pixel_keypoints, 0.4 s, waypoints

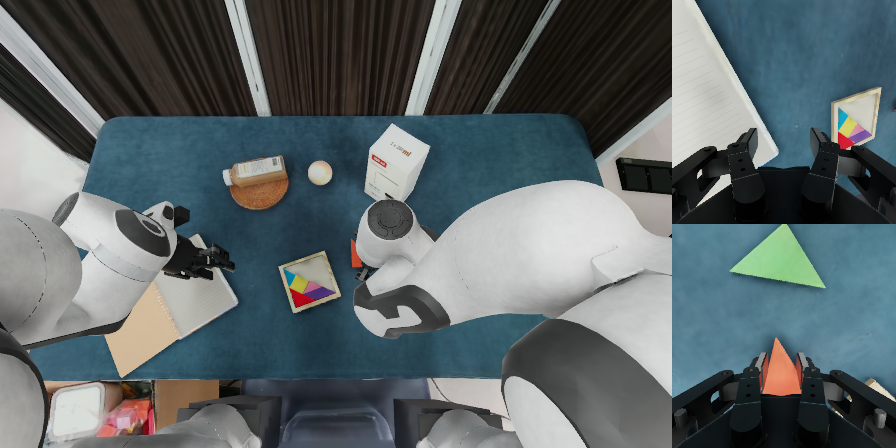R 84 90 857, 1 30 95, -49 83 -26, 29. L -263 104 804, 43 37 82, 89 -34 -31, 54. Camera 856, 0 -40 -92

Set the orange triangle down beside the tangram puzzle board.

R538539515537546511529567514 L341545500397561499370578501
